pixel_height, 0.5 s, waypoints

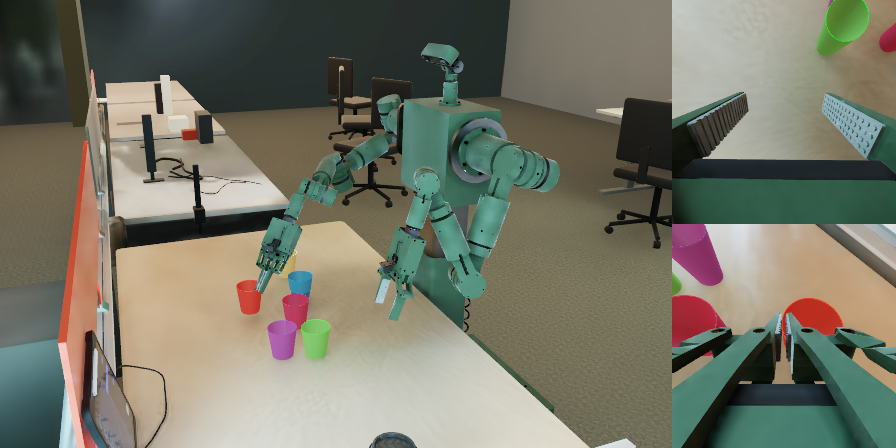R -226 803 1645, -36 76 -54, -90 -14 42, 4. L 125 739 1376, -28 96 -9, -31 0 95, 85. Camera 902, 0 34 94, 100 0 0

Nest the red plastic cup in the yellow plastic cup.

R277230230500500500496
